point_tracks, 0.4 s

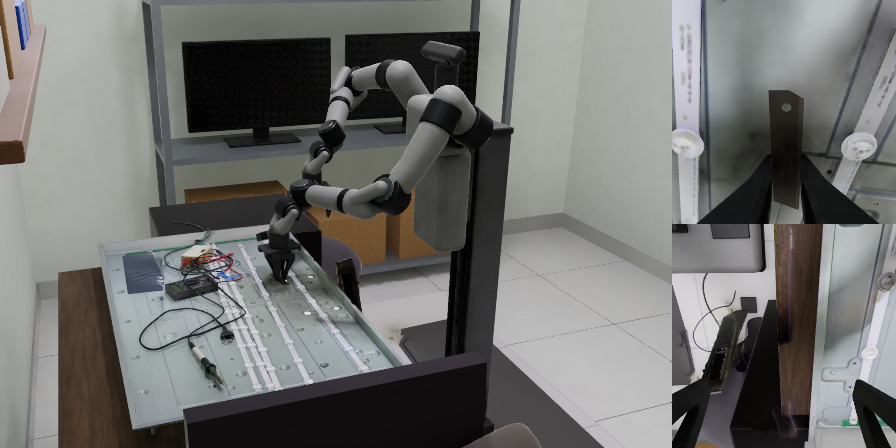R -68 -26 2105, 1 93 36, -95 12 -29, 89. L -153 143 1964, 0 94 34, 86 -17 47, 17. Camera 859, 0 -94 -34
0: (311.9, 175.9, 2.062)
1: (330.5, 213.0, 2.121)
2: (294.8, 217.4, 2.089)
10: (279.0, 235.4, 1.923)
11: (286.3, 274.9, 1.973)
12: (274.1, 277.7, 1.955)

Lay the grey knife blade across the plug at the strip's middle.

10: (279.1, 235.5, 1.921)
11: (285.7, 275.3, 1.971)
12: (274.3, 277.8, 1.954)
